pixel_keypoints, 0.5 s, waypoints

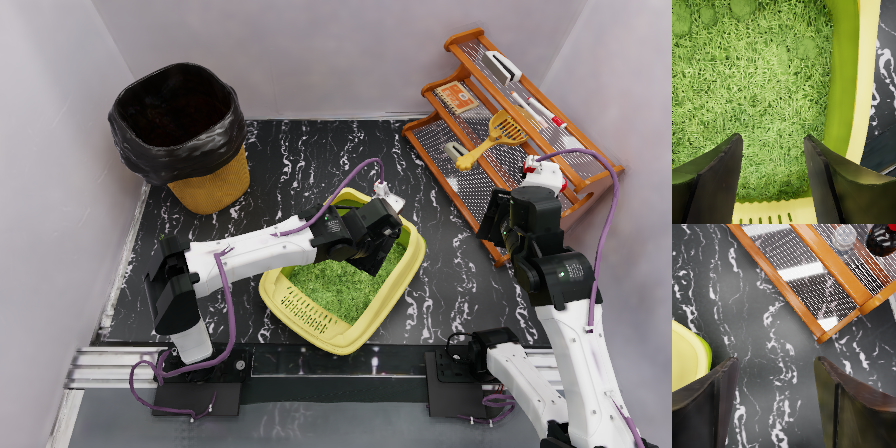R 322 -7 791, 19 -45 87, 97 19 -12, 55. L 64 67 871, 35 3 94, 81 48 -32, 46. Camera 956, -1 -50 -86

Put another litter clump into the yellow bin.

R678542500644489501687500500 L511588620541592605515569605
